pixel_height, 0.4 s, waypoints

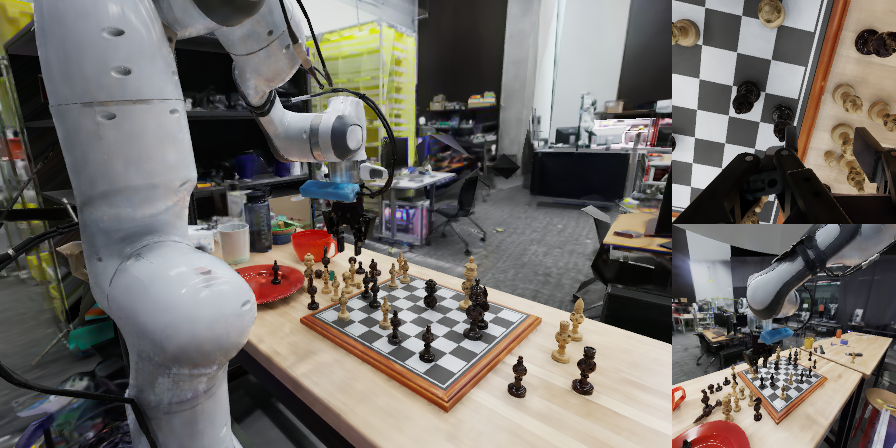R 24 286 827, 1 100 0, -80 1 60, 42. Camera 431, -1 26 97, 100 3 0

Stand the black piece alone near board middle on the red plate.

R367261114500493501501
